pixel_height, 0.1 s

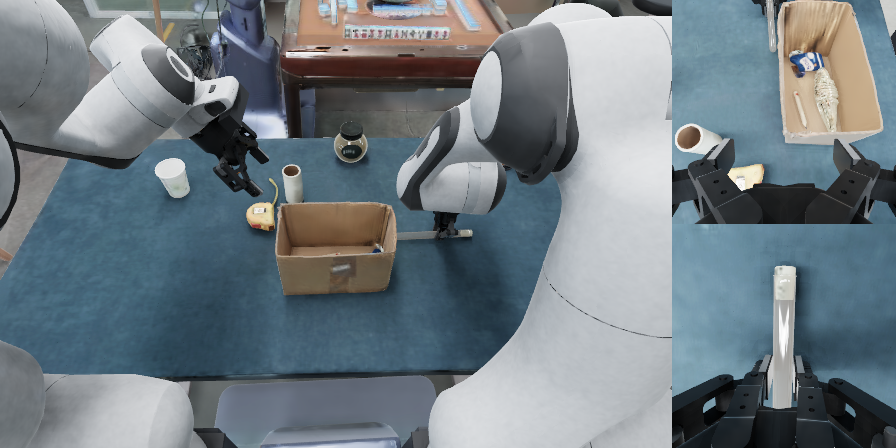R 263 752 584, 2 100 3, 7 3 -100, 18. L -138 542 552, 54 84 -1, -2 0 -100, 84. Camera 779, 1 78 62, 100 -2 0

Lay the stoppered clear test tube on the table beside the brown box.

R439231027500500500486 L261176237500500500501
